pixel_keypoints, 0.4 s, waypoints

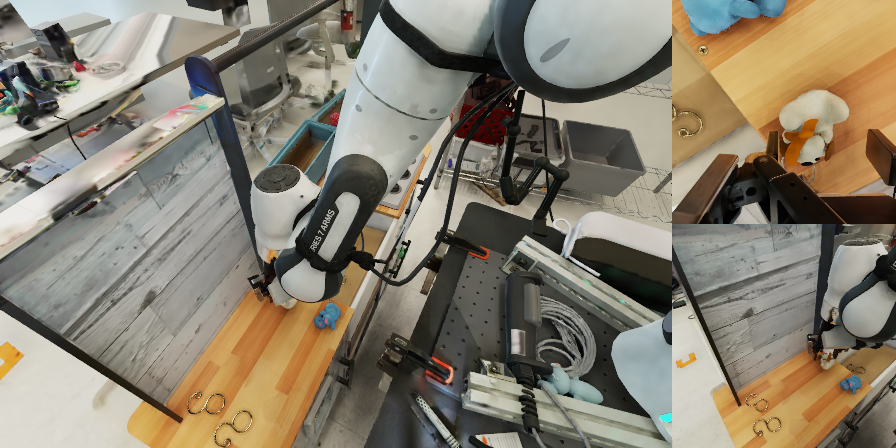R -118 153 751, -9 65 76, -83 38 -42, 67. Camera 807, 0 -67 -74

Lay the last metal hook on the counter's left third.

R479518488485562478470576500
